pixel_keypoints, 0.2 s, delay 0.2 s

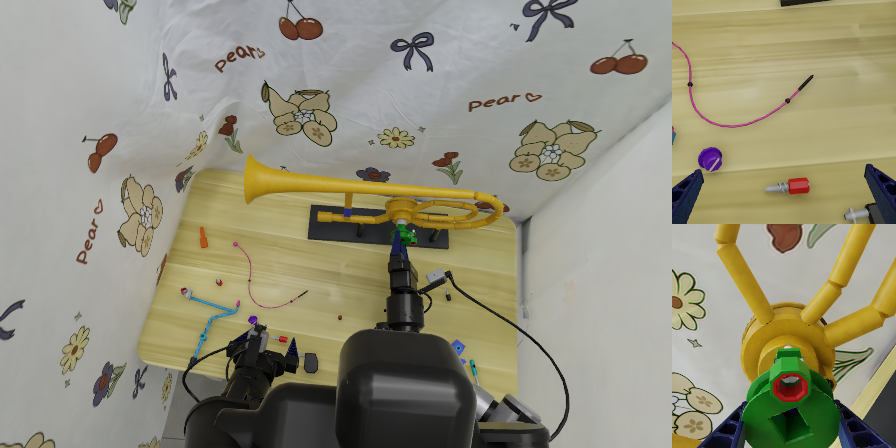R 166 35 1213, 8 -91 41, 36 41 84, 53. L -156 274 1171, 19 -48 86, 97 21 -10, 103. Camera 1292, 1 -41 -91

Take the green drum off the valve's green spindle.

R564595496563523510566530482
